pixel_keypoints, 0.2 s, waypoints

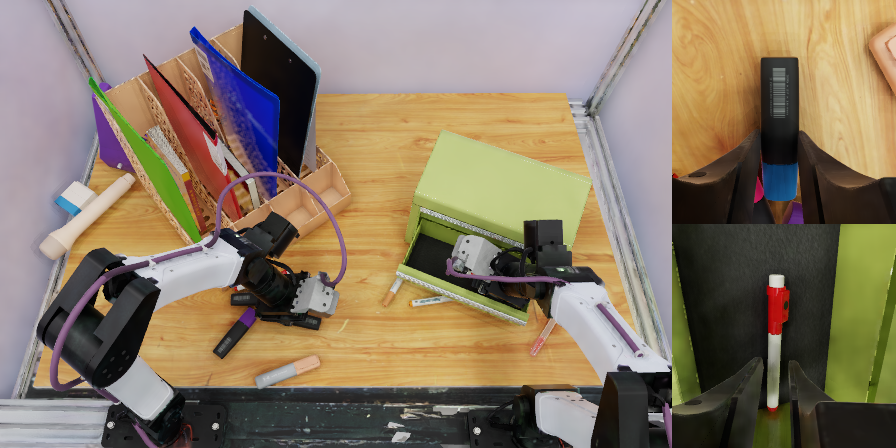R 301 111 1003, -29 3 96, 39 -91 15, 21. L -81 171 1006, 51 55 66, -25 83 -50, 26. Camera 972, -1 -51 -86

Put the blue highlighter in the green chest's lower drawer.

R709591455660601460670564461 L417589498454643504457629491
